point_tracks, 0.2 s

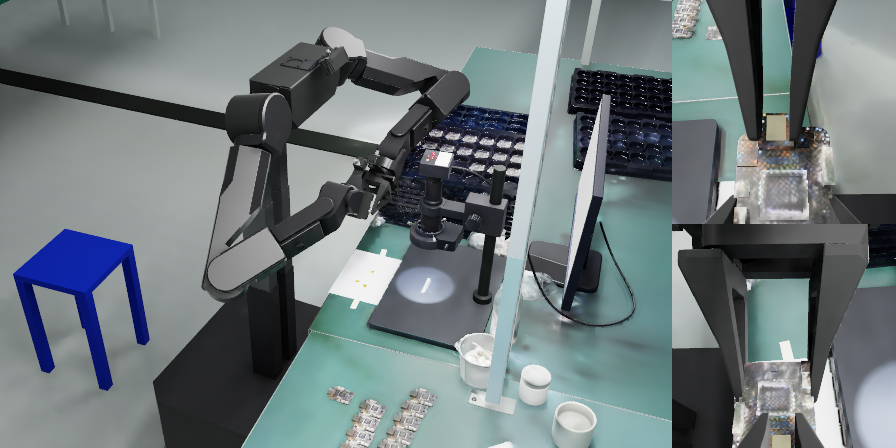R 64 -44 1935, 35 11 93, 89 26 -37, 11. L 77 -39 1979, -39 83 -39, -90 -24 37, 35. Base. Camera 1295, 0 -83 -56
0: (345.1, 199.1, 1.823)
1: (356.2, 204.5, 1.940)
2: (367.4, 207.6, 1.929)
10: (383.8, 170.0, 2.026)
11: (356.5, 205.8, 1.989)
12: (376.5, 211.0, 1.969)
base: (0.000, 0.000, 0.000)

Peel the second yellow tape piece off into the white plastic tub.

0: (344.9, 199.6, 1.825)
1: (355.4, 205.7, 1.942)
2: (367.0, 209.0, 1.930)
10: (383.6, 170.1, 2.027)
11: (362.6, 207.7, 1.984)
12: (369.8, 209.6, 1.977)
